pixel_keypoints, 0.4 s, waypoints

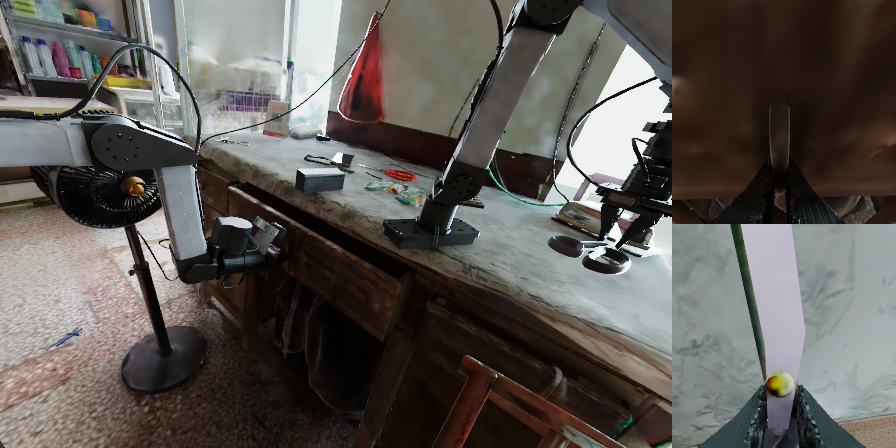R 475 31 469, -15 88 44, 56 45 -70, 20. L -141 87 737, 59 1 81, 74 39 -54, 9. Camera 498, 15 -88 -44

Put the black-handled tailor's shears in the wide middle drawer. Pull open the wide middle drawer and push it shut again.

R731375707695461661706465708 L363572343412575376407569370
